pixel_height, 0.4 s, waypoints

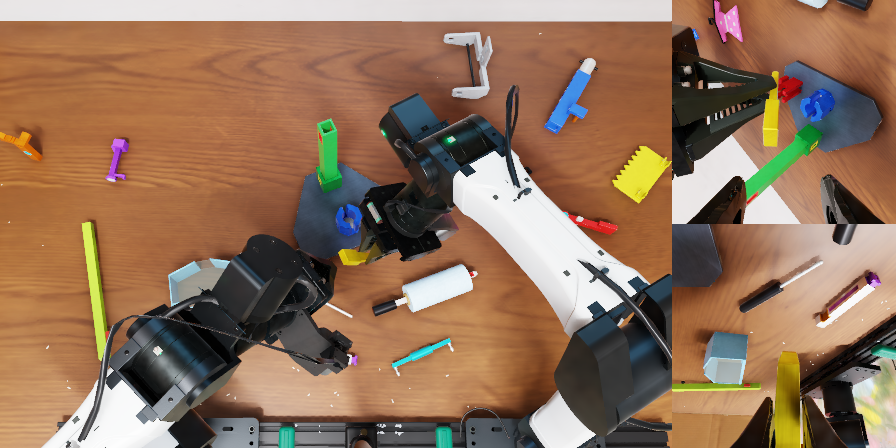R 44 737 218, -46 85 -25, 43 -3 -90, 12. L -24 675 168, 48 73 49, -63 67 -38, 35. Camera 909, 0 94 33, 100 0 0

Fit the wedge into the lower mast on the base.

R367261171496500501488 L326277231500505500499
